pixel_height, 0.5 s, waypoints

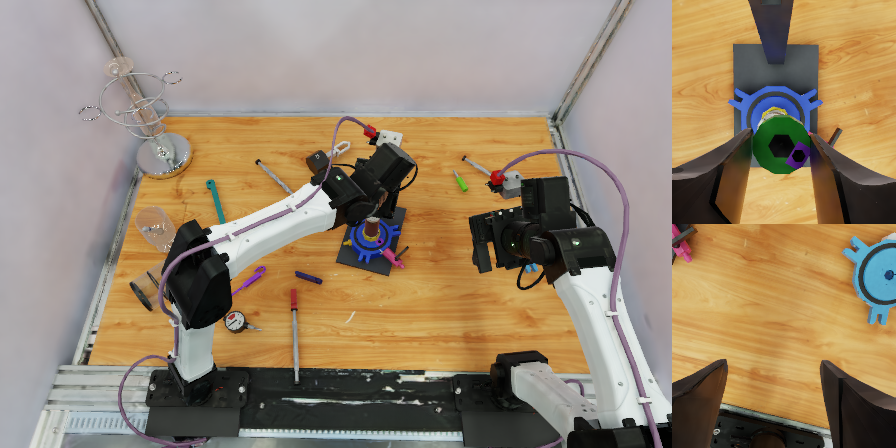R 282 761 376, -15 82 55, 97 1 25, 69. L 70 775 507, 24 69 68, 96 -4 -29, 38. Camera 962, -2 86 50, 100 2 0

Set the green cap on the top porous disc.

R495253201500500500501 L375203171498500504463
